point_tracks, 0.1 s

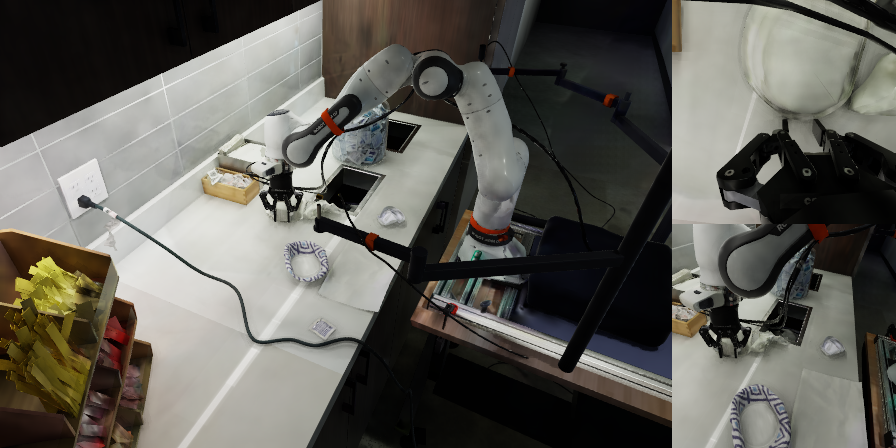R -173 -19 1479, -2 88 47, 100 5 -4, 40. Camera 928, 2 -79 -62
0: (281.1, 183.9, 1.422)
1: (273.1, 217.7, 1.480)
2: (291.5, 218.7, 1.478)

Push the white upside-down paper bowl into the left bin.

0: (280.7, 185.1, 1.425)
1: (272.4, 218.8, 1.483)
2: (290.8, 219.9, 1.481)
